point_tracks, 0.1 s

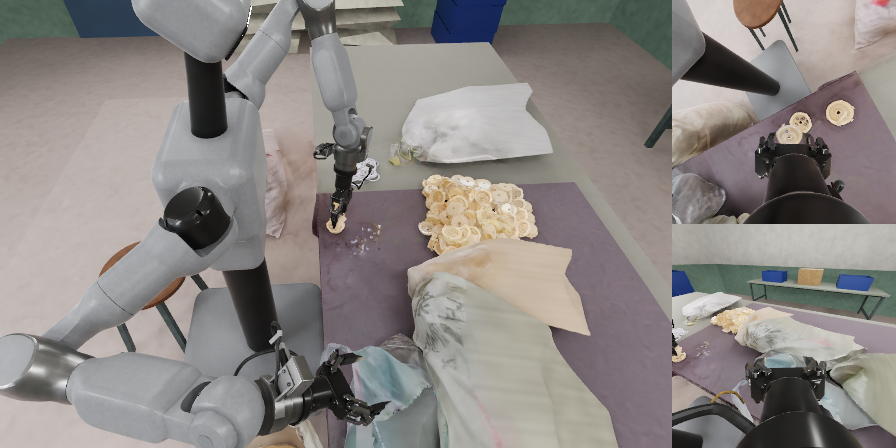R 72 285 737, 74 10 66, 46 65 -61, 88. L 6 -8 1265, -11 83 55, 40 -46 79, 58. Camera 991, 0 -67 -74
0: (325.8, 391.4, 0.658)
1: (361.0, 354.9, 0.770)
2: (391.7, 407.0, 0.704)
10: (342.7, 187.8, 1.200)
11: (342.7, 215.8, 1.296)
12: (332.9, 227.2, 1.235)

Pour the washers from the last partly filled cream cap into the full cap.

10: (341.0, 186.6, 1.202)
11: (343.3, 215.7, 1.293)
12: (331.6, 224.8, 1.244)
